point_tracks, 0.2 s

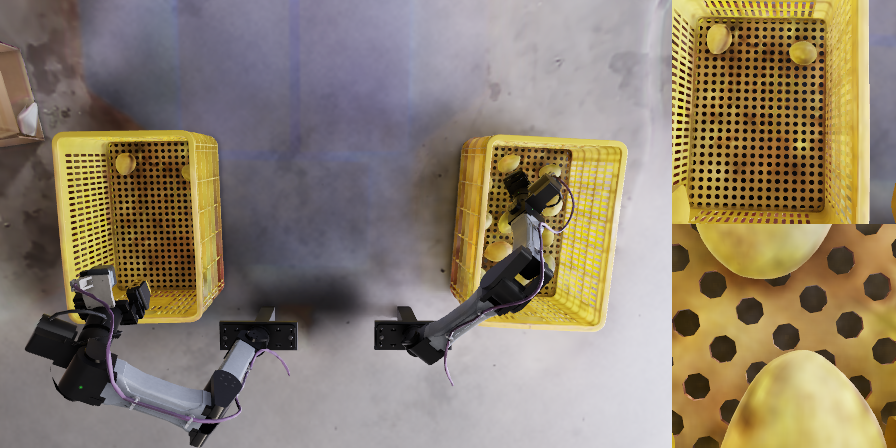R 553 -102 1461, 34 -34 88, 55 83 11, 75. L -445 121 1022, -5 -62 78, 100 -6 1, 72. Camera 1500, 0 14 -99
0: (523.7, 201.6, 1.356)
1: (515.9, 175.6, 1.456)
2: (532.4, 202.7, 1.466)
10: (100.4, 328.9, 0.928)
11: (141.9, 281.6, 1.022)
12: (96.7, 284.3, 1.021)

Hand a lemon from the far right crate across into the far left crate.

0: (524.3, 202.4, 1.357)
1: (517.1, 178.1, 1.458)
2: (531.9, 201.8, 1.467)
10: (100.3, 328.9, 0.928)
11: (141.8, 281.5, 1.022)
12: (96.8, 284.1, 1.021)
